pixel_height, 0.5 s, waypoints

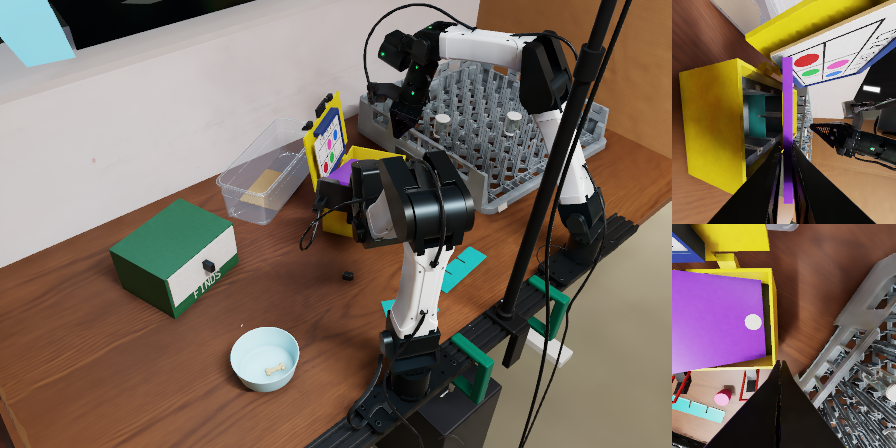R 144 729 1161, -23 97 9, 35 -1 94, 0. L 52 741 967, -4 34 94, 12 -93 34, 8. Camera 881, 0 66 75, 100 0 0

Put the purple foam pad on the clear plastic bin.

R402127172501497503500 L360180221531501490494
